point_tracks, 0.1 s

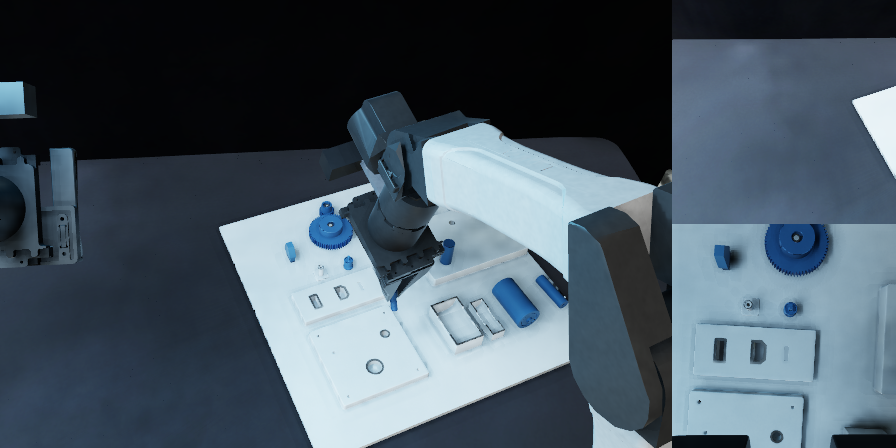R 66 79 786, -16 43 89, 89 -32 32, 9. L -289 27 649, -5 -4 100, 100 -5 5, 74. Camera 709, 1 -69 -72
0: (420.8, 251.3, 0.679)
1: (381.8, 296.3, 0.781)
2: (403.5, 287.3, 0.791)
10: (-23.5, 265.2, 0.529)
11: (85.7, 249.9, 0.652)
12: (-13.9, 254.6, 0.647)

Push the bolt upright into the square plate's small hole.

0: (416.8, 261.7, 0.677)
1: (379.9, 301.8, 0.781)
2: (394.6, 295.5, 0.788)
10: (-23.4, 265.2, 0.530)
11: (85.6, 250.2, 0.652)
12: (-13.9, 254.9, 0.647)
